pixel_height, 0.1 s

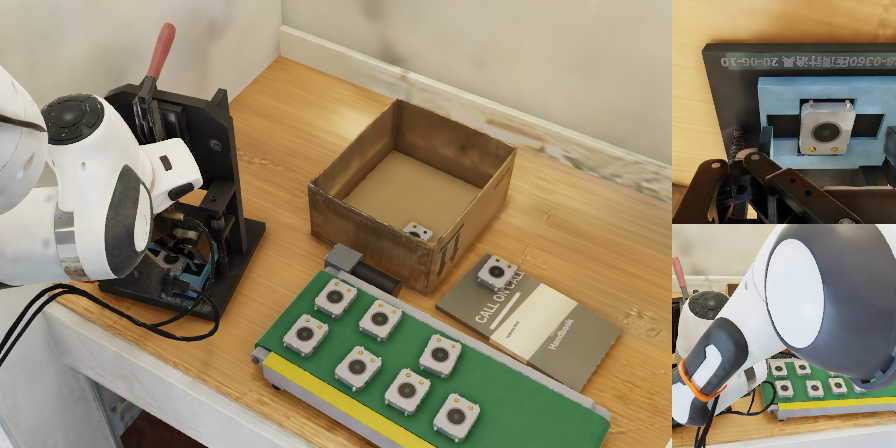R -221 846 711, 10 95 29, -95 0 30, 81. Camera 899, 0 74 67, 100 0 0

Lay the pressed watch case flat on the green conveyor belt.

R167258053499500500501
